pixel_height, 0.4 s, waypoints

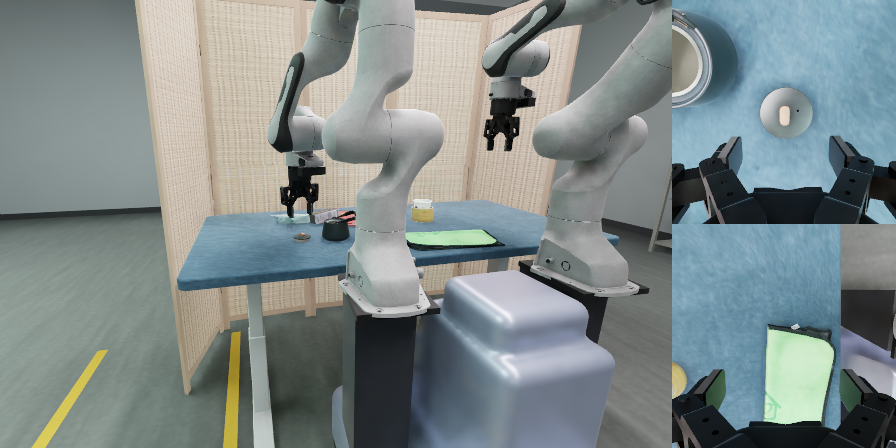R 536 47 1137, 0 100 -2, 18 -2 -98, 85. L -118 250 1092, -1 100 1, -75 0 -66, 67. Camera 343, 0 26 97, 100 0 0

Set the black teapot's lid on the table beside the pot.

L302206116499498499518
